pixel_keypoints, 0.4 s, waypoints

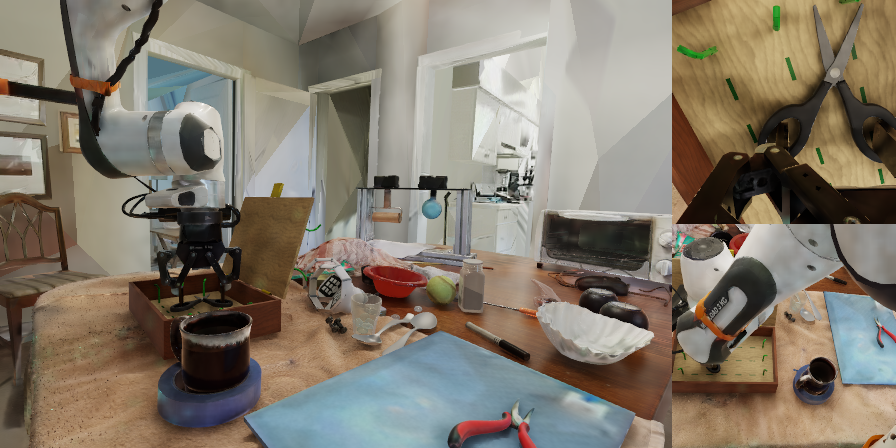R -242 142 628, 0 100 5, 94 -2 35, 61. Camera 233, 3 -100 -9

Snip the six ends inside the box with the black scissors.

R367516508344616511391611510
